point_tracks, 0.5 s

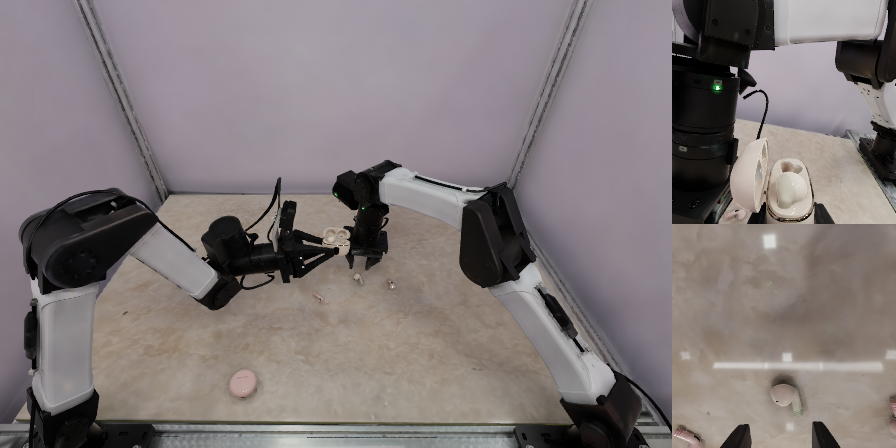R 57 97 808, -11 76 64, 99 13 2, 33. L -18 49 651, 99 -14 0, 7 48 -87, 23. Camera 642, -1 -77 -64
0: (368.1, 226.8, 0.731)
1: (348.8, 262.8, 0.808)
2: (370.2, 265.5, 0.809)
10: (265.8, 257.6, 0.651)
11: (327.0, 255.1, 0.632)
12: (326.1, 243.2, 0.670)

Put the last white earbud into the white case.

0: (367.6, 229.9, 0.738)
1: (348.2, 264.8, 0.816)
2: (369.7, 267.5, 0.817)
10: (265.8, 257.6, 0.651)
11: (327.0, 254.2, 0.635)
12: (326.1, 243.9, 0.667)
